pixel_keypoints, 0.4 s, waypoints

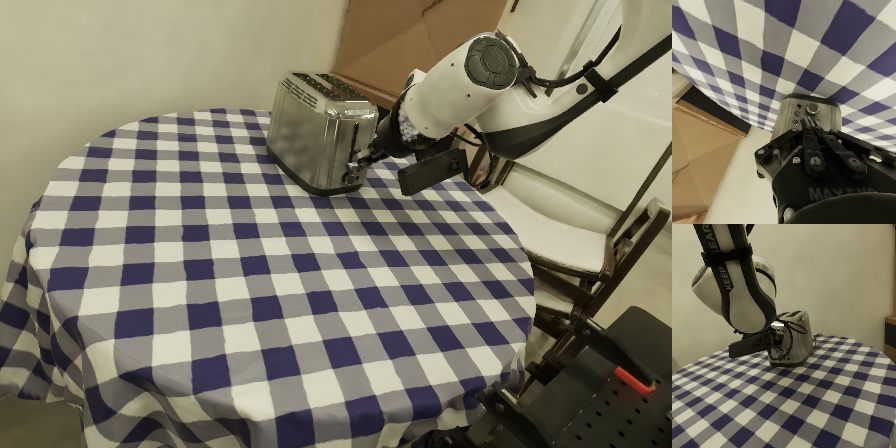R 54 -119 790, -40 23 89, -81 36 -46, 0. Camera 426, 22 -80 -56

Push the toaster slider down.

R560363498531401497523405496
